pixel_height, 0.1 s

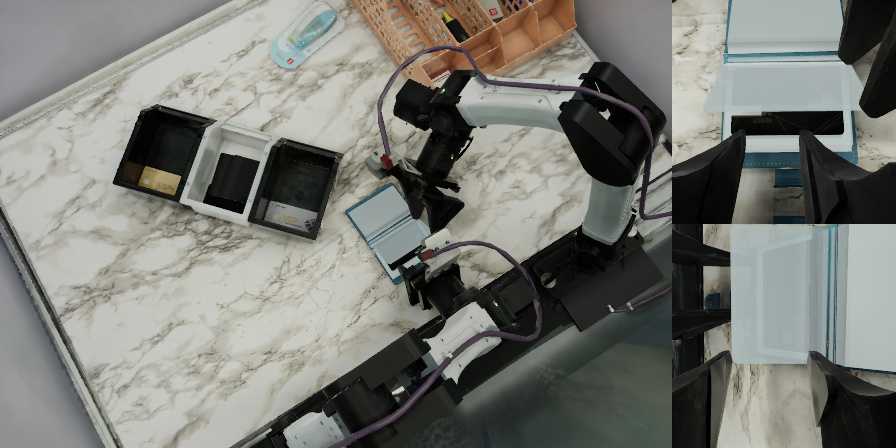R 154 1011 274, -39 54 -74, -44 60 67, 57. L 135 1027 201, -49 43 76, 84 2 54, 39. Camera 1062, 0 97 25, 100 0 0

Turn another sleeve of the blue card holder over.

R423220052500500500514 L405255035500499500499
